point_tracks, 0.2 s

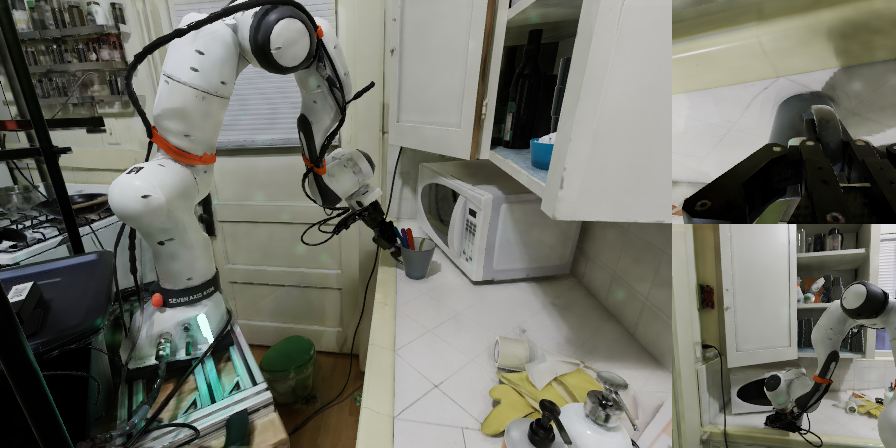R 183 84 976, 57 82 5, 41 -34 84, 15. Camera 500, -3 -93 -36
0: (374.9, 219.0, 0.970)
1: (396.1, 254.6, 0.962)
2: (399.1, 249.8, 0.991)

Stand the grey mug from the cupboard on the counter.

0: (375.0, 218.2, 0.969)
1: (397.1, 252.7, 0.967)
2: (398.8, 249.9, 0.984)
